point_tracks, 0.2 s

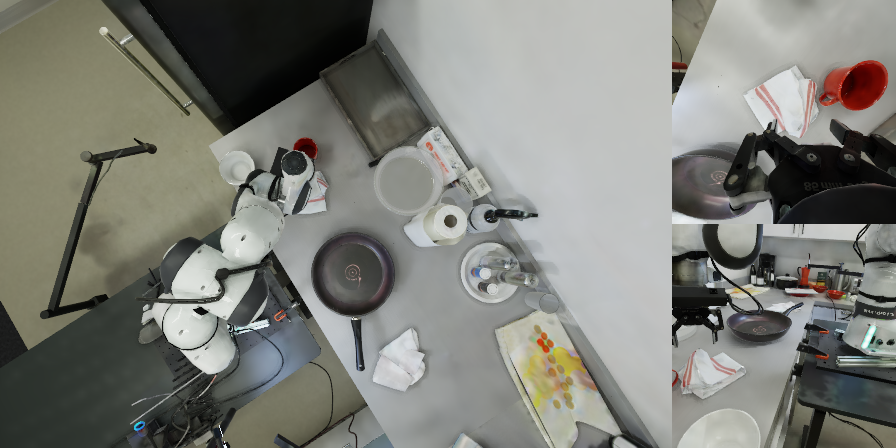R -102 -155 1332, 2 2 100, 34 -94 1, 88. Camera 1433, 1 -7 -100
0: (304.1, 176.0, 1.212)
1: (302.5, 195.1, 1.331)
2: (312.8, 167.0, 1.333)

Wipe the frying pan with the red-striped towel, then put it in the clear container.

0: (302.7, 181.1, 1.251)
1: (302.1, 197.3, 1.374)
2: (311.3, 169.6, 1.368)
